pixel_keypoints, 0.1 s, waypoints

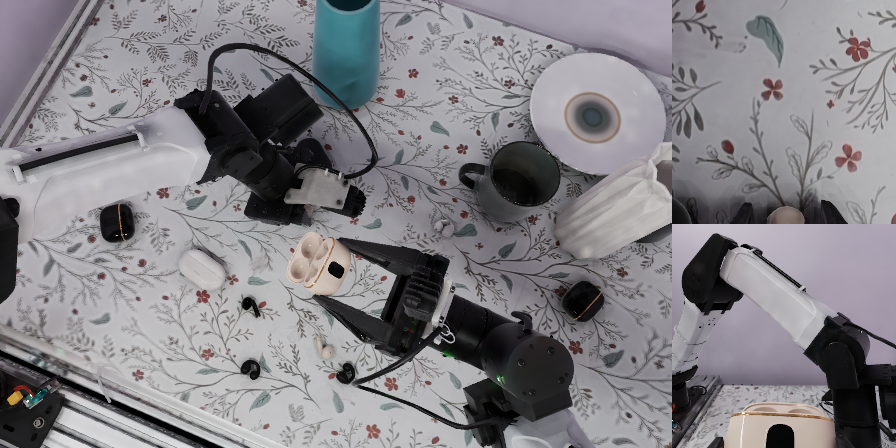R 2 46 529, -90 -42 -9, 39 -89 23, 54. L -41 -21 775, 39 37 85, -29 92 -26, 34. Camera 757, 0 -27 -96

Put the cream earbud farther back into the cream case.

R613648501488622502516525499 L429421500466502501477454499
